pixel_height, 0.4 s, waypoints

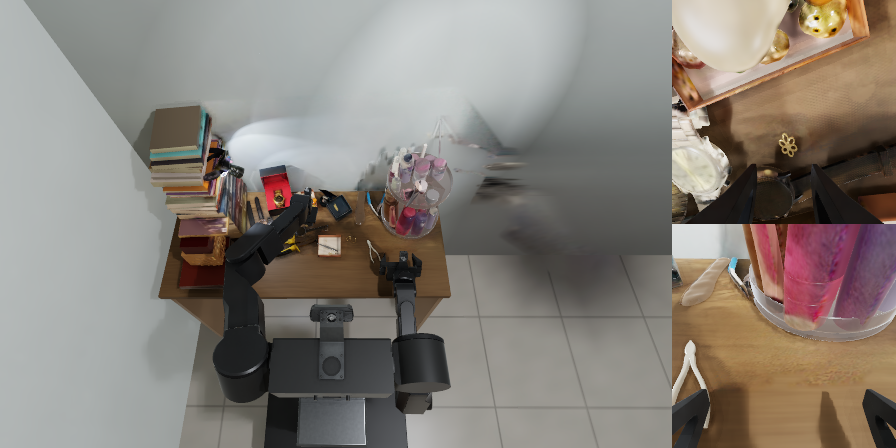R 216 1283 560, 2 39 92, 100 -2 -1, 100. L -138 1305 716, -1 100 6, 99 2 -17, 34. Camera 1335, -1 88 48, 100 1 0

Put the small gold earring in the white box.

R399257052500500500499 L306221036501499499501
